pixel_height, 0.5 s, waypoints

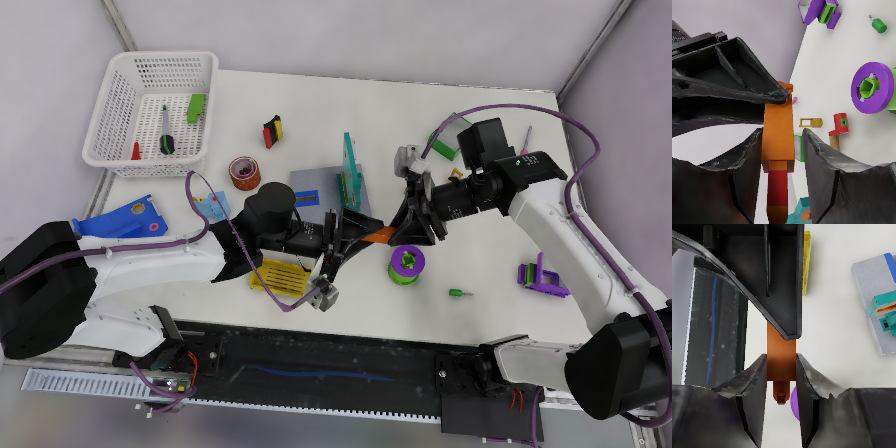R 106 625 309, -88 48 -5, 6 22 97, 22. L 73 632 309, 98 18 -10, -19 96 -21, 31. Camera 829, 1 89 46, 100 -1 0

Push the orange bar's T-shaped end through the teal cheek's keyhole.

R393233205500500500478 L373233201501499499501
